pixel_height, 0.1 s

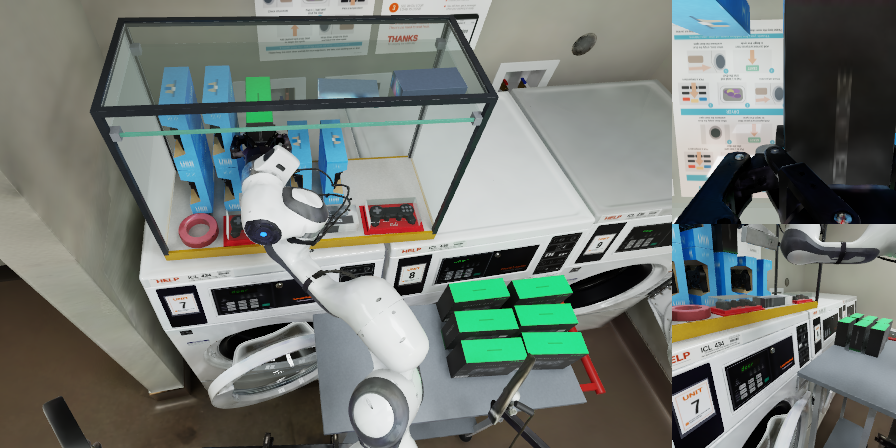R -135 715 786, -13 14 98, -99 0 -13, 60. Camera 1028, 5 81 58, 100 -7 0

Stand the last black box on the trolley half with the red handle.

R261129318500500500460
